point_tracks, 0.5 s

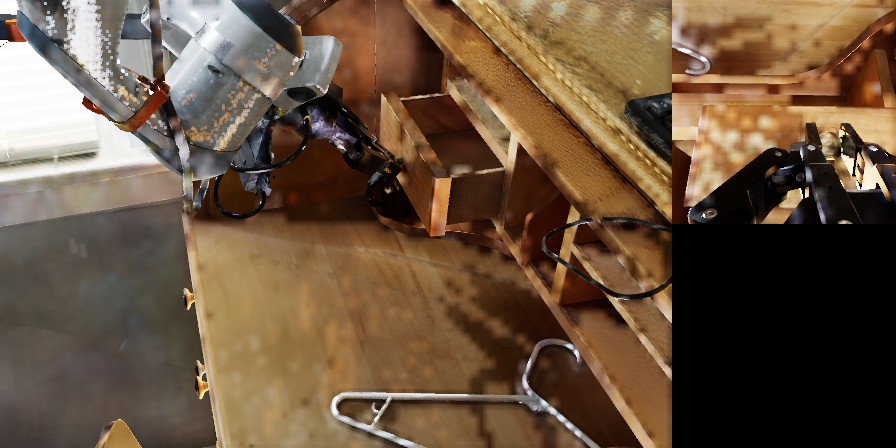R 63 -74 973, 69 45 57, -25 -58 77, 22. Camera 723, 0 -80 -60
0: (318.6, 111.5, 0.905)
1: (392.6, 173.1, 0.957)
2: (382.2, 155.0, 0.989)

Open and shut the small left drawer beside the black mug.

0: (371.9, 104.9, 0.917)
1: (438.8, 161.5, 0.977)
2: (433.1, 153.2, 0.993)
